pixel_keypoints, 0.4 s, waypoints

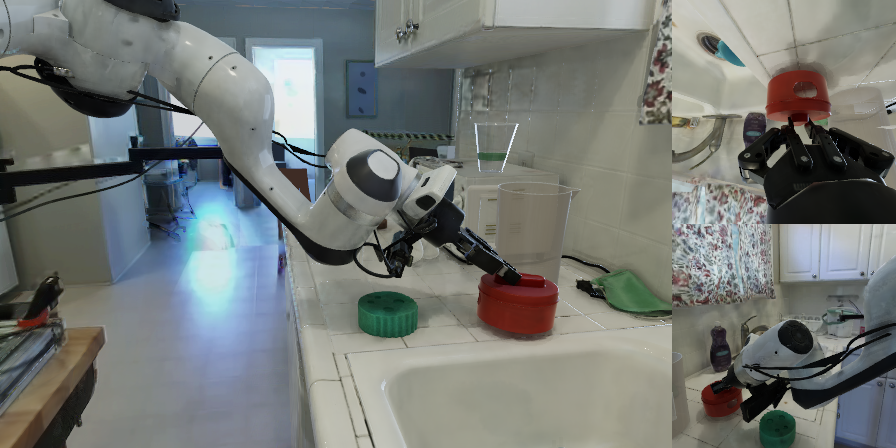R 279 80 714, 80 59 0, 16 -21 96, 27. Camera 352, -1 -97 -26

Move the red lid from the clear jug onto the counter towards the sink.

R619522508685596493674572525
